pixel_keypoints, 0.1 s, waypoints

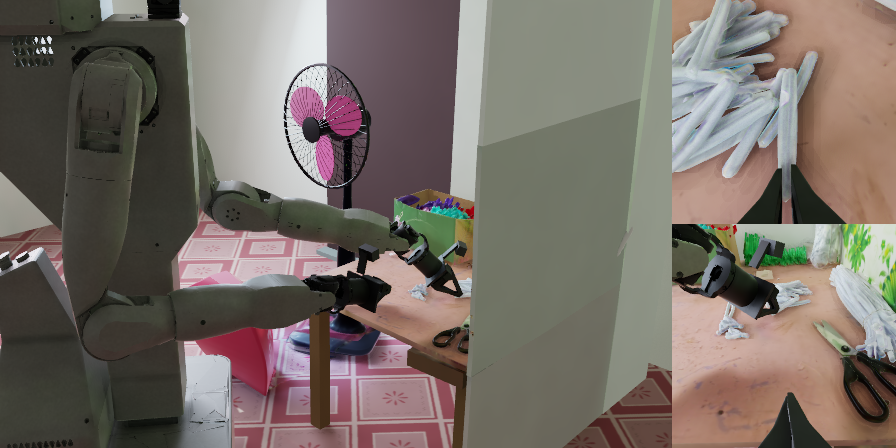R 118 151 1781, 71 2 70, 68 26 -69, 0. L 318 179 2028, 71 67 22, -4 35 -94, 6. Base. Camera 879, 0 -94 -34

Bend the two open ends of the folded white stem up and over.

R516603511547597512553601512 L589548496620596497619591494 B500500500
